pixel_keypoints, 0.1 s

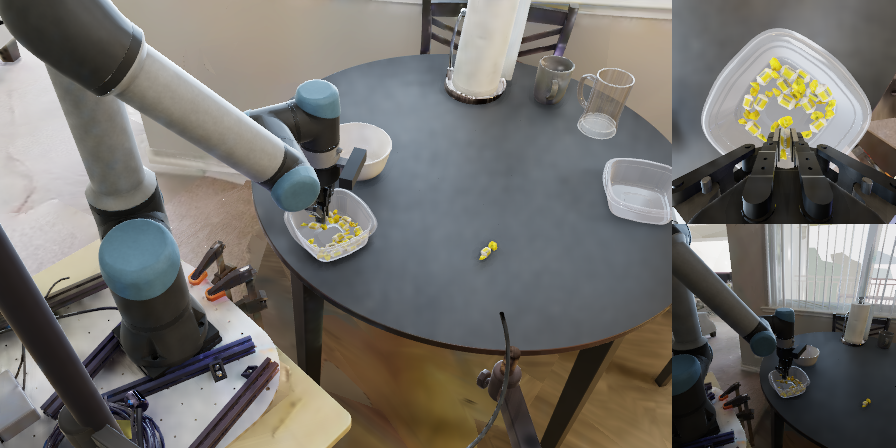R -28 -22 1216, 1 68 74, -33 70 -64, 11. Camera 916, 0 -70 -71

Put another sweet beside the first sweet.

R486392477489457474486466479
